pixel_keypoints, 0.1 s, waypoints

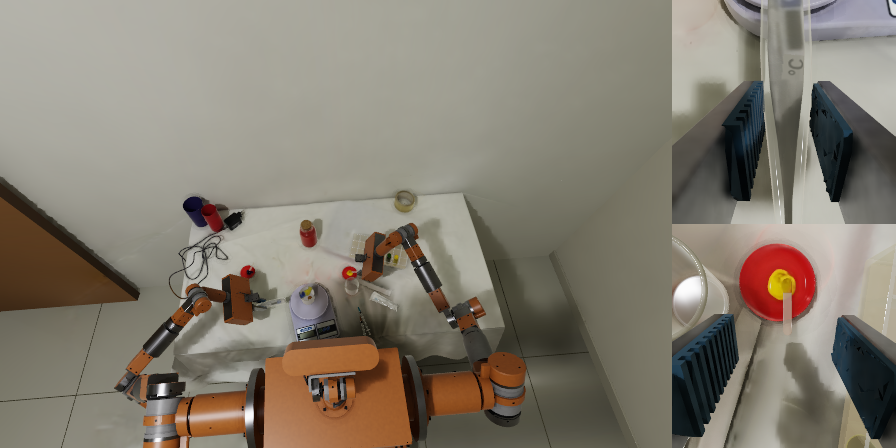R 99 167 1454, -32 42 85, 13 -87 48, 46. L -270 293 1365, 57 31 76, 21 84 -50, 21. Camera 1376, -2 -52 -85

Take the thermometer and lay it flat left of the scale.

R538547505524577504527549507 L396619525422630526422622518
